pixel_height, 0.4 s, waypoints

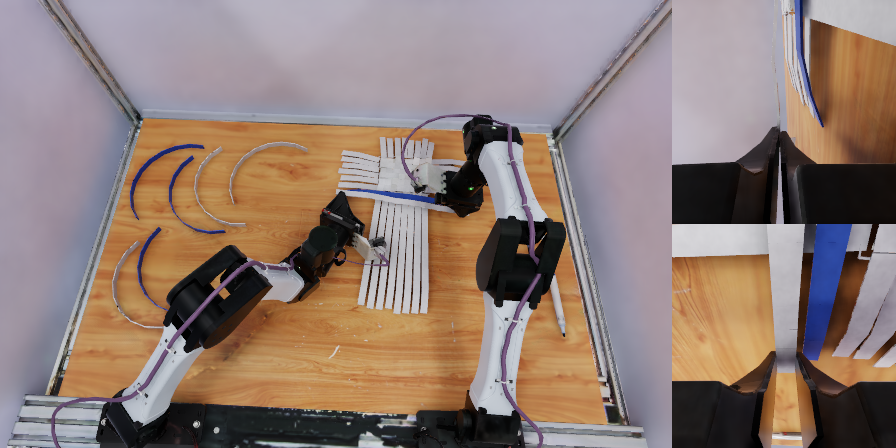R 295 828 411, -16 99 -5, 13 7 99, 14. L 16 809 434, 48 16 86, -5 99 -16, 1. Camera 855, 0 91 41, 100 0 0

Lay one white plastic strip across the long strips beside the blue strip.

R460211025499501500486 L342197046501498501499
